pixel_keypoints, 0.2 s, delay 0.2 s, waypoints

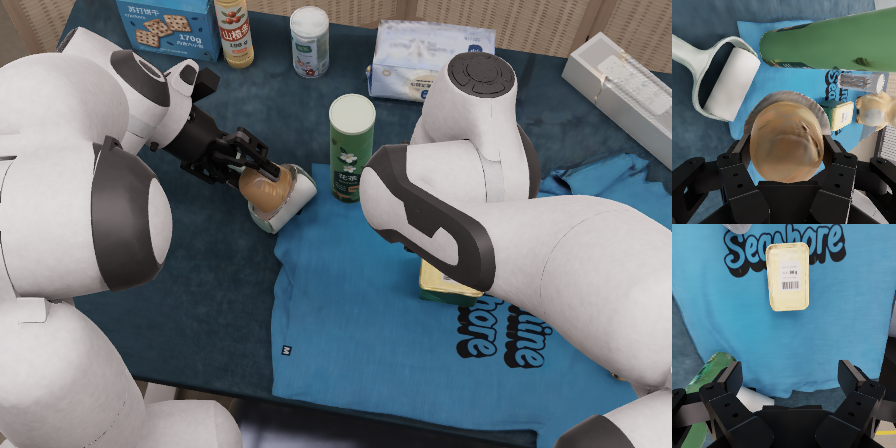R 110 -9 1136, -11 44 89, -19 87 -45, 85. L -117 -67 1225, 68 46 57, 71 -21 -67, 61. Camera 1237, 0 -44 -90

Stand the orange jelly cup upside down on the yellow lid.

R575401464566417469555525466 L374415498459451478449466463
